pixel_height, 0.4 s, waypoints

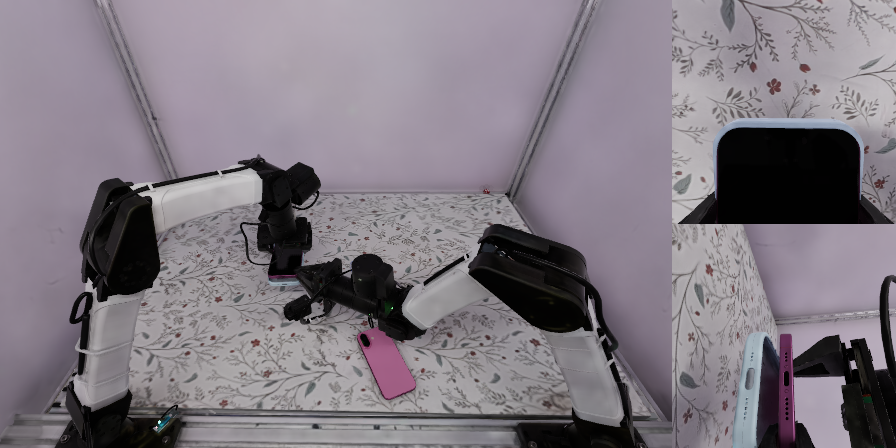R -87 529 463, -85 10 51, -3 -99 15, 8. L -123 542 548, -1 96 27, 100 1 2, 75. Camera 651, -1 65 76, 100 2 0

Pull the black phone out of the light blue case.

R299269132496499501493 L288248110502499502459
